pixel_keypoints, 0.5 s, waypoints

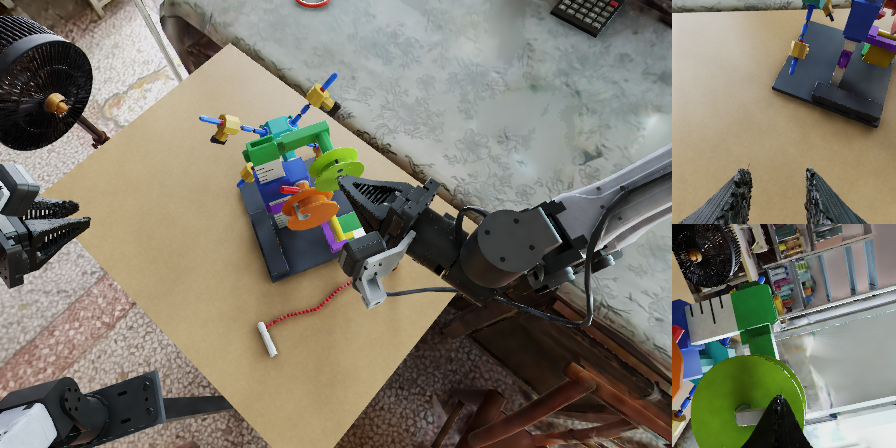R 16 -46 487, -79 -56 24, 16 -56 -81, 0. L -324 -9 516, 58 -29 76, 70 66 -28, 29. Camera 709, -2 -37 -93

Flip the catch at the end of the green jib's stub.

R599539551514463551517449552 L127539500251511499228469501
